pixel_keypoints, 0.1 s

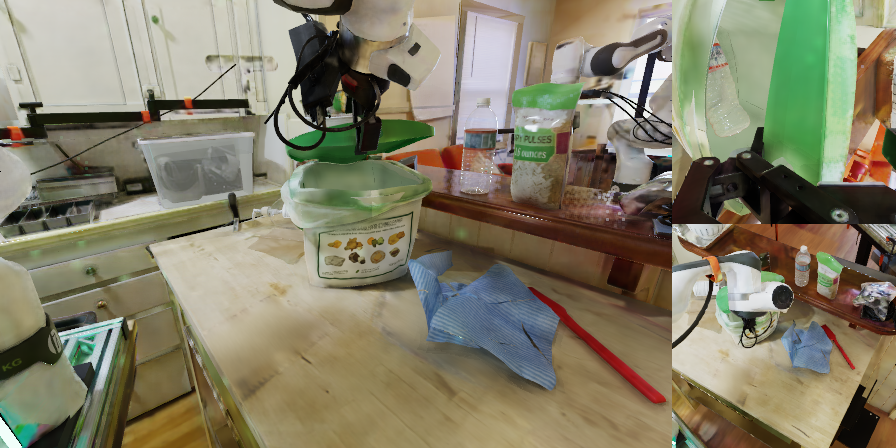R 35 -164 595, -6 39 92, -18 -91 38, 85. Camera 347, -4 -94 -33

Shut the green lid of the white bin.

R550367493532447528524368483
